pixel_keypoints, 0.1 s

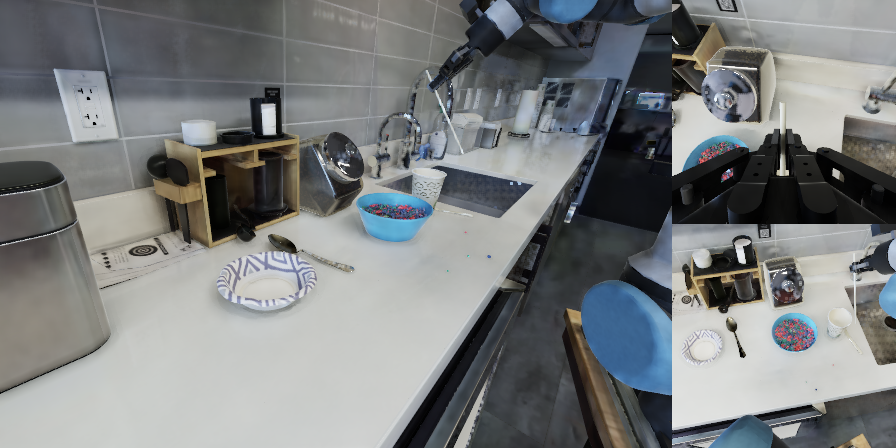R 240 -337 780, -65 56 51, 44 -27 86, 4. Camera 476, 5 -91 -41

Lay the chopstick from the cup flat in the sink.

R659206478614273488615276480
